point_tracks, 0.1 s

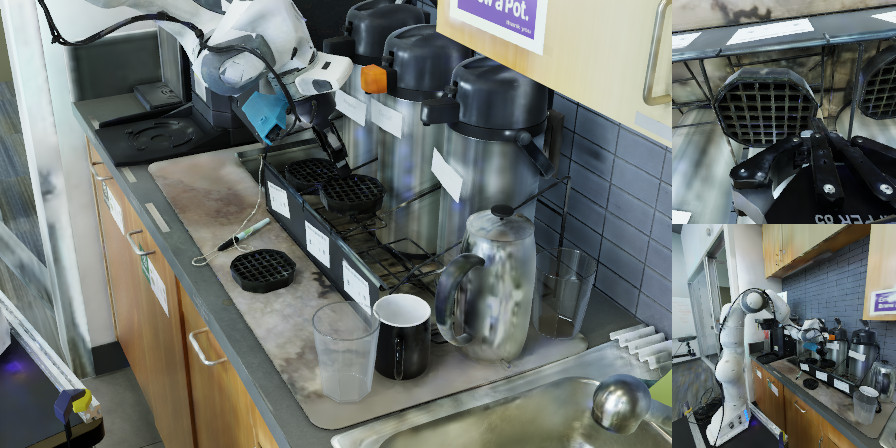R 13 -94 1537, 39 74 55, -31 -46 83, 1. Camera 973, -1 -88 -48
0: (315.2, 111.9, 1.471)
1: (345.4, 171.4, 1.528)
2: (341.4, 166.3, 1.546)

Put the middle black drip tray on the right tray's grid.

0: (314.5, 111.0, 1.469)
1: (344.9, 170.3, 1.527)
2: (341.1, 165.5, 1.543)
